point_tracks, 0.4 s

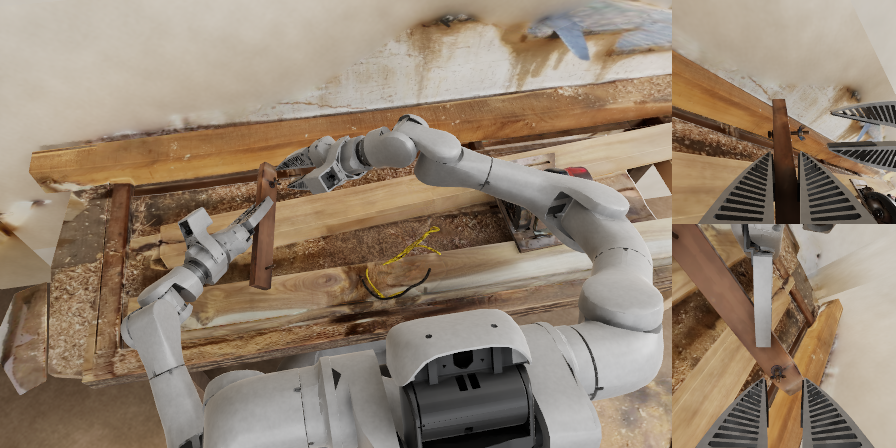R -109 -110 1148, -69 11 71, -50 -78 -37, 39. L -170 -45 1174, 45 -57 69, 71 -23 -66, 27. Camera 1203, 0 -51 -86
0: (323.5, 165.1, 1.063)
1: (294.8, 185.8, 1.159)
2: (280.7, 164.5, 1.137)
10: (232.1, 235.2, 1.091)
11: (268.9, 202.1, 1.158)
12: (256.4, 207.3, 1.189)

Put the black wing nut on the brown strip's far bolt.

0: (342.3, 157.1, 1.029)
1: (311.7, 179.4, 1.126)
2: (297.1, 156.7, 1.104)
10: (235.2, 237.9, 1.098)
11: (260.3, 210.0, 1.193)
12: (253.4, 211.9, 1.201)
